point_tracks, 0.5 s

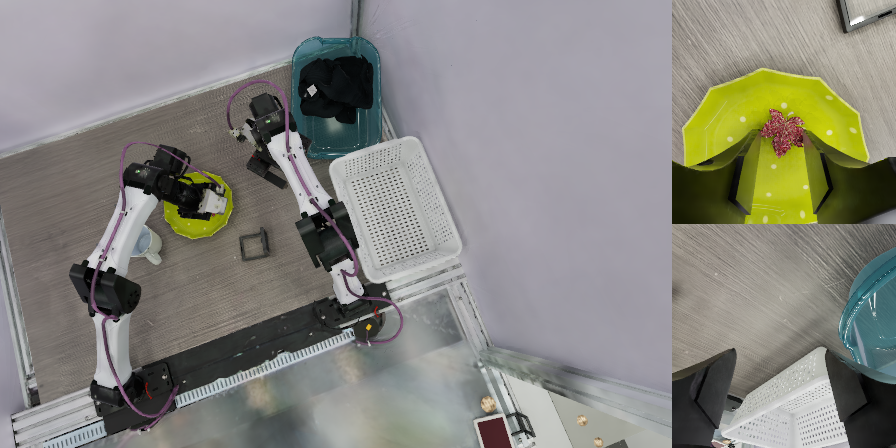R -115 -140 1027, -13 14 98, 50 -85 19, 86. L -346 -44 1095, 53 26 81, -18 96 -19, 42. Camera 1107, 0 -20 -98
0: (292.5, 155.1, 0.909)
1: (280.5, 186.6, 1.017)
2: (301.8, 152.8, 1.037)
10: (172.0, 194.0, 0.998)
11: (206.9, 218.8, 1.089)
12: (212.3, 197.3, 1.101)

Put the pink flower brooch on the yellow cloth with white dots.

0: (292.5, 155.1, 0.909)
1: (280.4, 186.8, 1.017)
2: (301.9, 152.8, 1.037)
10: (168.6, 192.6, 0.979)
11: (204.2, 217.7, 1.070)
12: (209.3, 198.3, 1.082)
